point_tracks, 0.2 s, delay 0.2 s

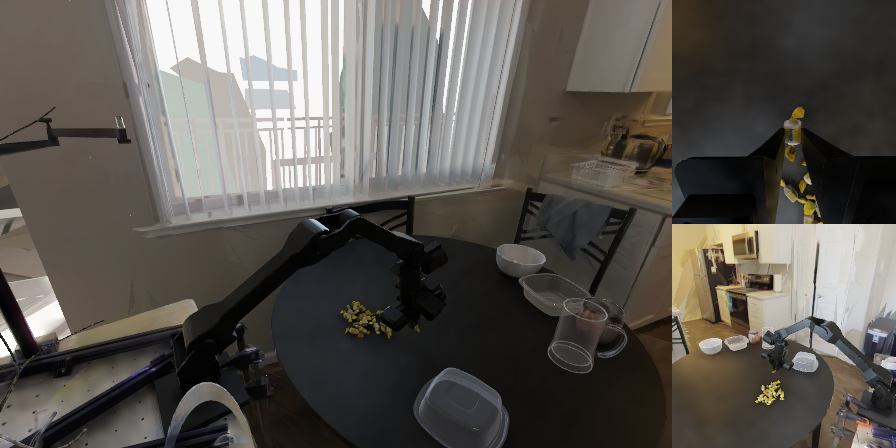R 208 266 878, 18 86 47, -76 43 -49, 12. Camera 644, 1 -92 -39
0: (410.2, 288.3, 0.821)
1: (417.1, 319.2, 0.886)
2: (409.4, 326.1, 0.870)

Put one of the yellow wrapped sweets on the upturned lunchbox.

0: (411.4, 286.2, 0.812)
1: (416.8, 318.9, 0.874)
2: (412.1, 323.2, 0.864)
